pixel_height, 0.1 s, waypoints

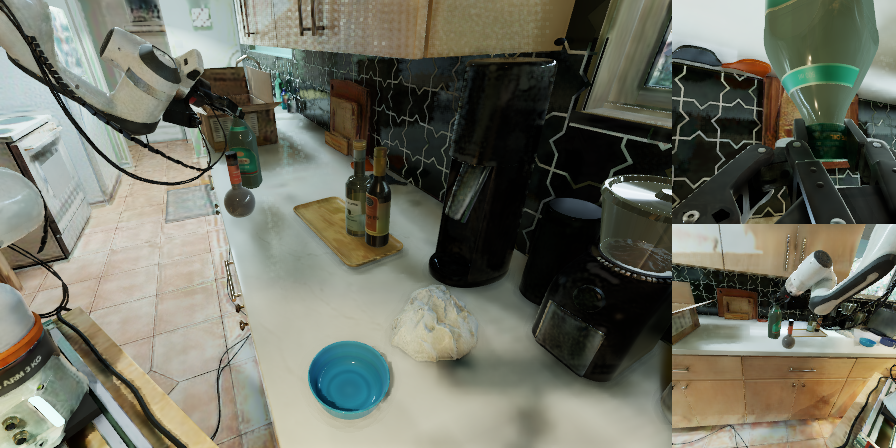R -294 197 1003, 54 57 62, -76 0 65, 31. Camera 468, -1 50 87, 100 3 0

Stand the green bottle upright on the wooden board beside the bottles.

R237114273500499501469
